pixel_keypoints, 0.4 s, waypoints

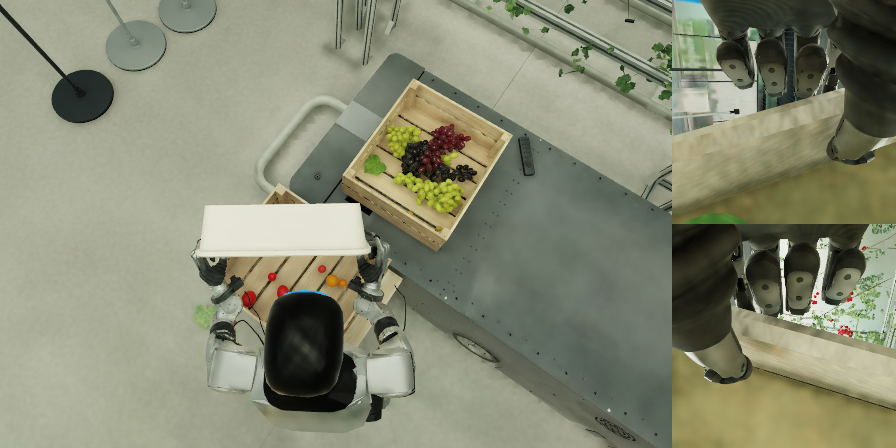R 60 31 1053, -63 -73 -27, 78 -59 -21, 24, tips -21 74 140, -21 114 144, -20 81 88, -31 83 81, -48 89 76. L -280 36 1045, 46 -85 -25, -89 -44 -14, 19, tips 8 77 140, 6 110 140, 11 85 89, 24 88 82, 39 94 78. Camera 1418, 1 -29 -96

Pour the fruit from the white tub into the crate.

R555563527524511549530503558t500499500 L366564509387498547394503542t500500500i500500500
